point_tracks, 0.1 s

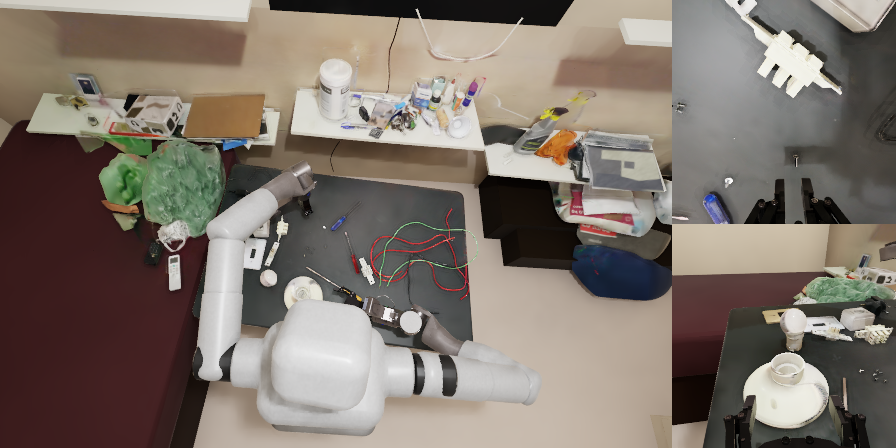R -8 258 1121, -94 -19 29, 29 -89 35, 70. L -117 -51 1284, -1 37 93, -55 -78 30, 15. Camera 1238, 2 -36 -93
0: (368.4, 310.5, 1.087)
1: (329.7, 314.3, 1.105)
2: (337.5, 288.2, 1.137)
10: (303.0, 196.7, 1.172)
11: (303.1, 207.1, 1.289)
12: (307.9, 214.2, 1.278)

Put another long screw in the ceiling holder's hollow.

0: (368.3, 310.6, 1.087)
1: (329.7, 314.5, 1.105)
2: (337.4, 288.2, 1.137)
10: (303.2, 196.8, 1.182)
11: (302.9, 206.9, 1.299)
12: (307.8, 214.3, 1.288)
